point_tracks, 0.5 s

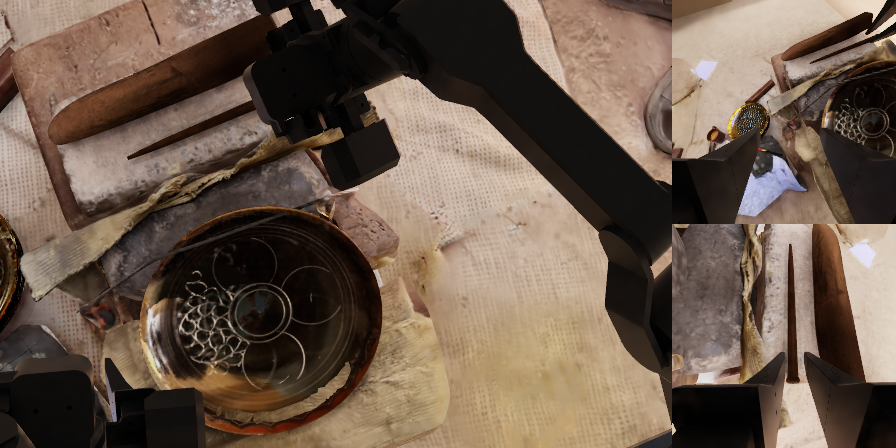R -48 -112 910, -56 15 81, -40 -91 -11, 17. L -195 111 775, -19 -52 83, 98 -7 18, 56. Camera 1193, 0 -29 -96
0: (361.0, 52.2, 0.812)
1: (287.8, 111.9, 0.912)
2: (270.0, 71.4, 0.908)
10: (62.1, 499.7, 0.675)
11: (119.3, 372.8, 0.782)
12: (11.5, 382.5, 0.768)

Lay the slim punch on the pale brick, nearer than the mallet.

0: (388.1, 38.9, 0.786)
1: (310.8, 103.3, 0.887)
2: (290.5, 55.6, 0.882)
10: (61.8, 499.7, 0.675)
11: (119.1, 372.8, 0.782)
12: (11.2, 382.4, 0.768)
